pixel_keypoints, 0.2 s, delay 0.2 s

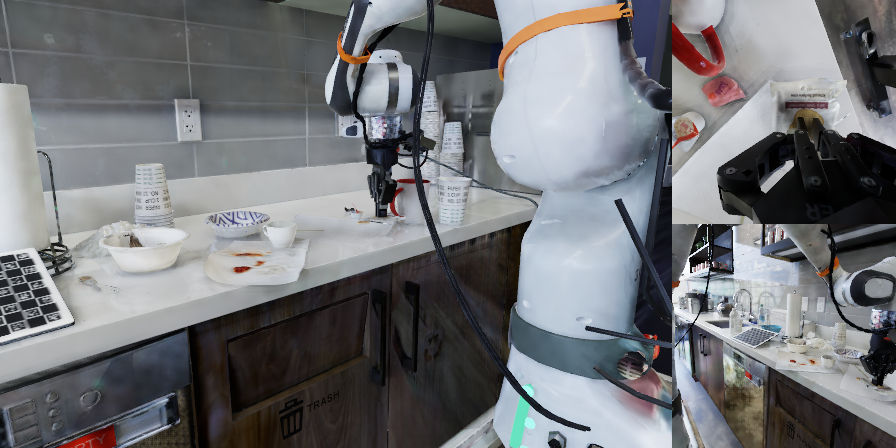R 102 -23 1054, 1 97 23, 24 22 -95, 11. Camera 270, 0 -97 -23

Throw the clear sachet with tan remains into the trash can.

R546397494543476490546478499
